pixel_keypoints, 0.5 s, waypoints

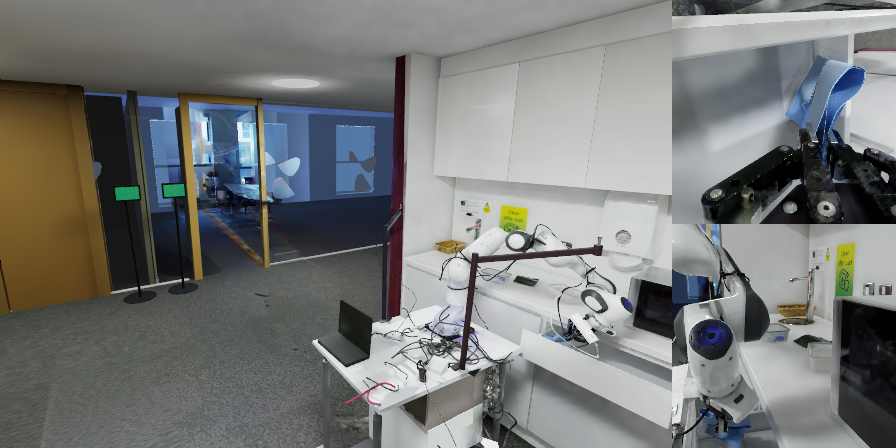R 1140 559 1744, -29 64 71, -32 -76 56, 9. Camera 862, 0 -98 -22

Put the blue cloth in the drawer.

R759670481740686486738682481
